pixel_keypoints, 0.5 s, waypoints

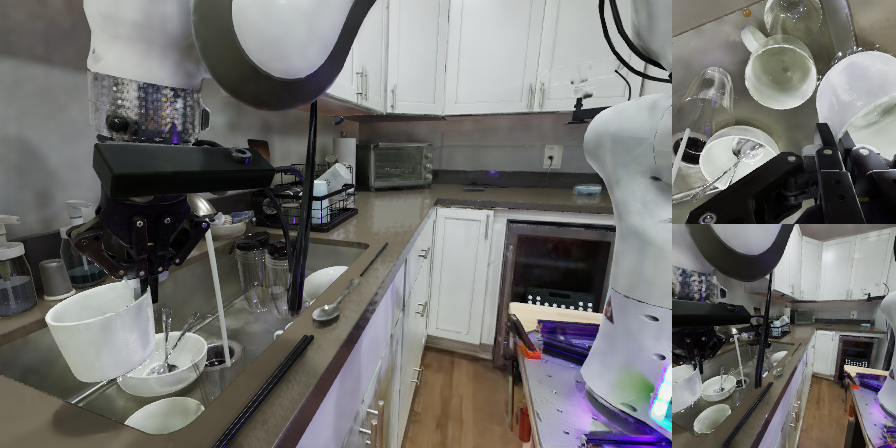R -206 73 376, -20 92 35, -67 13 -73, 6. Camera 278, 0 -97 -23

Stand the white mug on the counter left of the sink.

R237484232254665270226678270
